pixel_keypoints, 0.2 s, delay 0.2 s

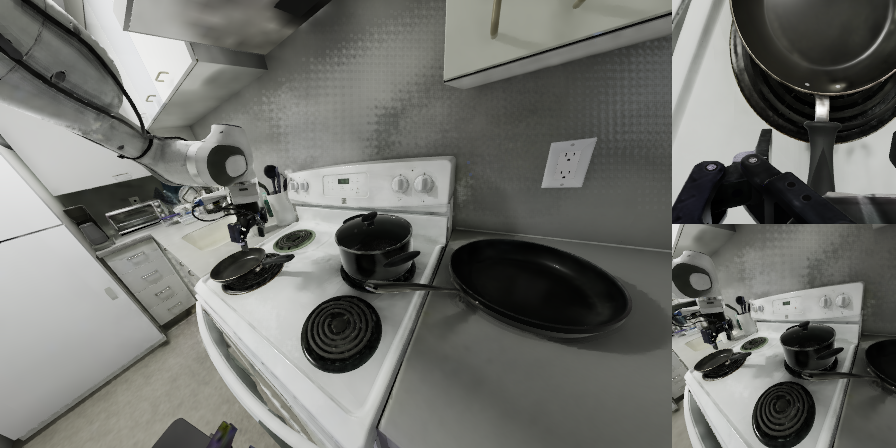R -272 62 626, -2 88 47, 28 -45 85, 81. Camera 401, -21 -89 -41

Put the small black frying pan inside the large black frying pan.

R414477515409539512431513520
